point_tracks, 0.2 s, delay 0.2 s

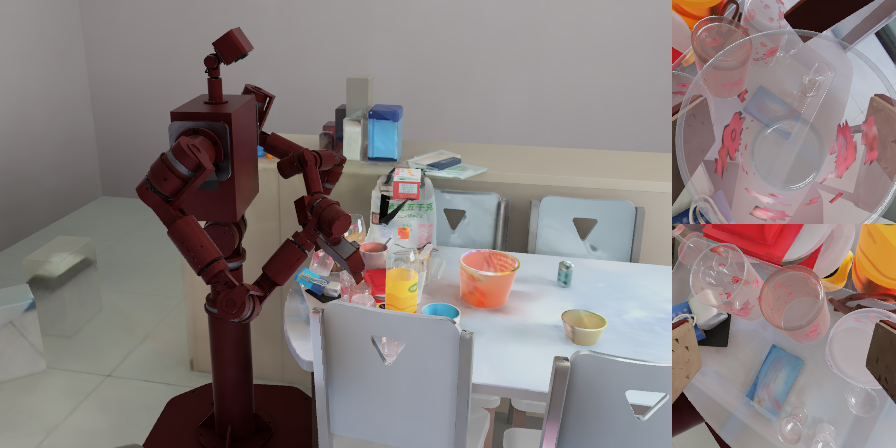R 34 123 1804, 27 59 76, 61 51 -61, 74. L -24 64 1890, 21 91 -35, -70 -11 -70, 67. Camera 897, 0 -94 -34
0: (336.8, 245.0, 1.713)
1: (338.2, 260.7, 1.833)
2: (360.1, 280.3, 1.776)
10: (318.5, 208.2, 1.932)
11: (316.0, 245.9, 1.860)
12: (338.1, 248.4, 1.921)

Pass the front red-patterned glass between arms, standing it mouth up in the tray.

0: (342.8, 255.9, 1.747)
1: (340.6, 277.8, 1.858)
2: (370.6, 285.8, 1.811)
10: (311.4, 226.0, 1.938)
11: (315.3, 265.8, 1.888)
12: (330.5, 263.2, 1.905)
